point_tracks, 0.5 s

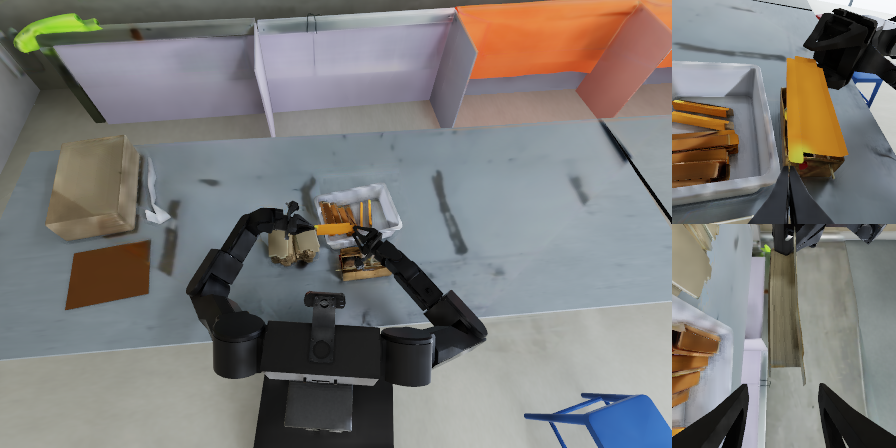R 70 29 1279, -75 -56 35, 0 -52 -85, 46. L -88 12 1289, 94 16 29, 7 76 -65, 0. Camera 1333, 1 -51 -86
0: (382.7, 251.8, 1.238)
1: (355.4, 236.6, 1.308)
2: (356.2, 227.2, 1.251)
10: (278.3, 221.8, 1.254)
11: (311.6, 229.5, 1.282)
12: (311.4, 225.2, 1.295)

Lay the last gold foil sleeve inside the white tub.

0: (382.4, 250.9, 1.236)
1: (354.9, 235.6, 1.305)
2: (355.9, 226.2, 1.248)
